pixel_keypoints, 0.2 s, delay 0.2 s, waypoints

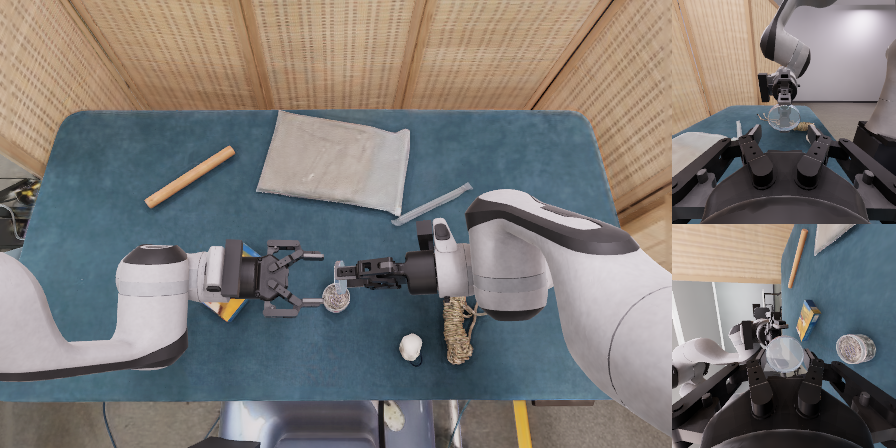R 20 96 702, -97 10 23, 25 35 90, 56. L -33 99 709, 99 3 11, 1 93 -36, 72. Camera 860, 0 -36 -93

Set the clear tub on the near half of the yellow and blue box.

R575573487506580541514586486 L414583514480621523480551519
